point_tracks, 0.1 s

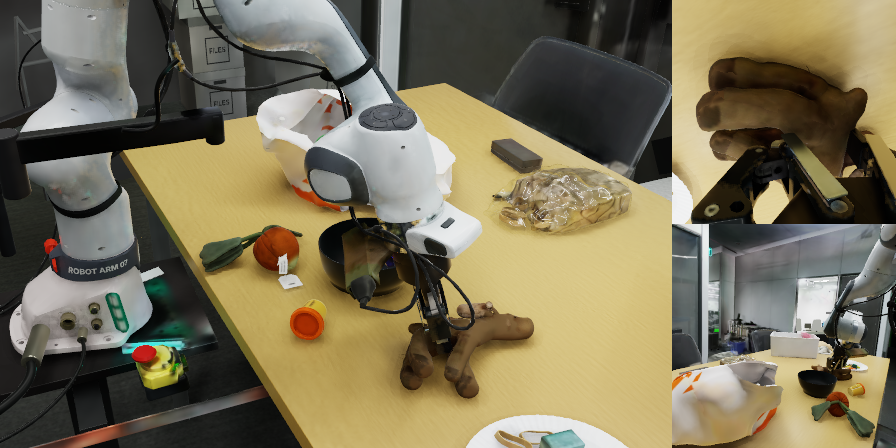R 150 158 1082, 26 84 48, -2 -49 87, 47. Camera 695, 0 -87 -49
0: (424.1, 266.5, 1.024)
1: (445.0, 350.1, 1.053)
2: (438.2, 321.0, 1.111)

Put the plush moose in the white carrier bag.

0: (414.3, 234.8, 0.999)
1: (433.1, 313.1, 1.044)
2: (430.7, 302.1, 1.067)
